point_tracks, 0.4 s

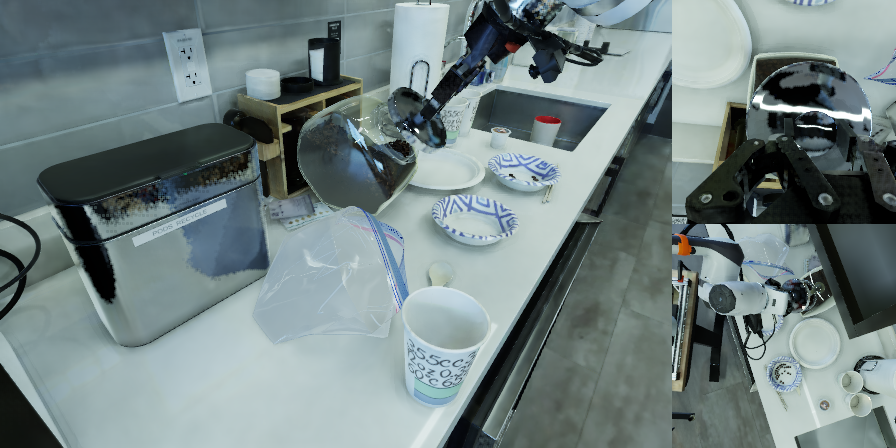R 163 -194 655, -47 55 69, -50 47 -72, 42. Camera 410, 0 -83 -55
0: (486.1, 46.2, 0.572)
1: (439.3, 103.6, 0.677)
2: (427.2, 113.2, 0.632)

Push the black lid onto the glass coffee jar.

0: (478.5, 46.8, 0.581)
1: (429.7, 106.1, 0.672)
2: (425.3, 109.5, 0.656)
